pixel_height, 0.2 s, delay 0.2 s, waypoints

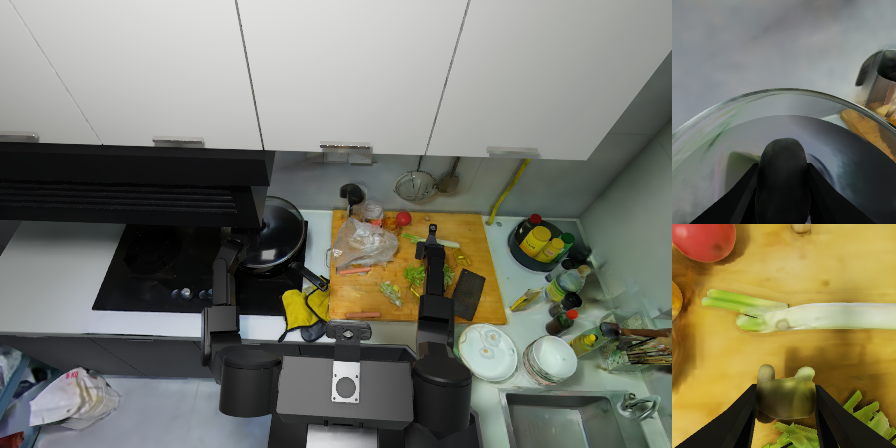R 379 1312 798, 9 79 60, 99 -1 -13, 38. L -268 1159 808, 34 28 90, 93 0 -35, 32. Camera 1368, 1 82 57, 100 -2 0

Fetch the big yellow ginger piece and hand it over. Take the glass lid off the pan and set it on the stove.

R426250056500501501462 L256224211500500501468
